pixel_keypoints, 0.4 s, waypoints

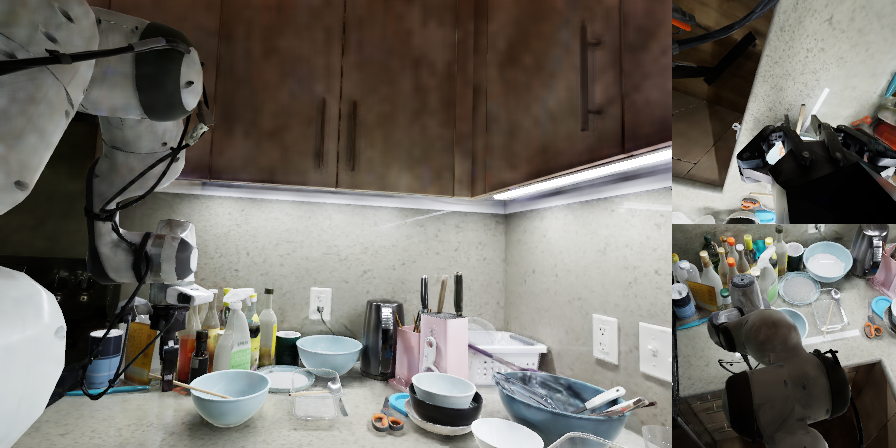R -365 340 751, -4 100 -7, -49 4 87, 44. Camera 404, 5 -100 8

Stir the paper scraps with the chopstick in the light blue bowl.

R339584508336677480333659531
